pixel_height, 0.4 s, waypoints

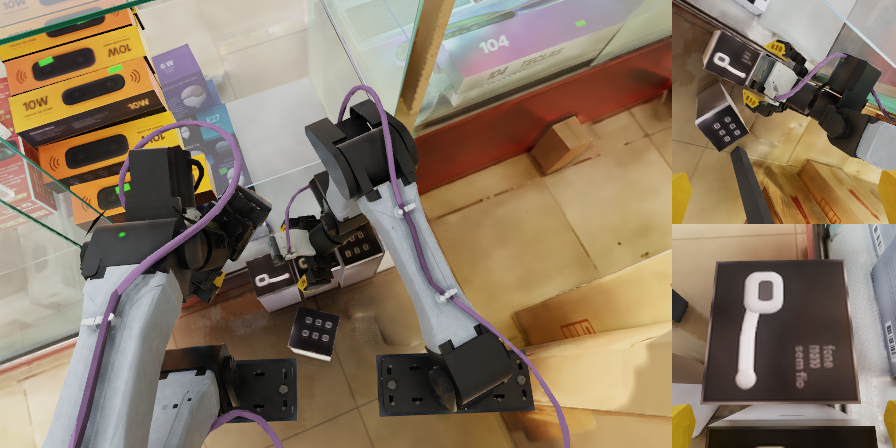R -69 933 244, -62 74 -24, -36 1 93, 92. L -124 611 186, 21 92 34, 55 -39 73, 93. Camera 1156, 2 94 33, 100 -2 0

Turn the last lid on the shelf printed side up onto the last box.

R293262264509498512501 L236242545500500500501
